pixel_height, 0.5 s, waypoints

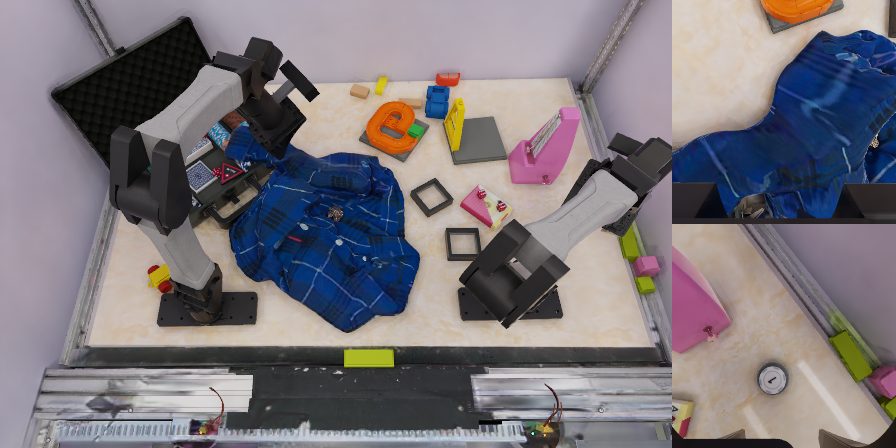R 465 834 460, 31 84 44, 82 0 -57, 64. L -150 807 620, 33 93 19, 57 -4 -82, 27. Camera 950, -3 88 48, 100 3 0

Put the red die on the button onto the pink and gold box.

R587220116500500500499 L202148142492495515501
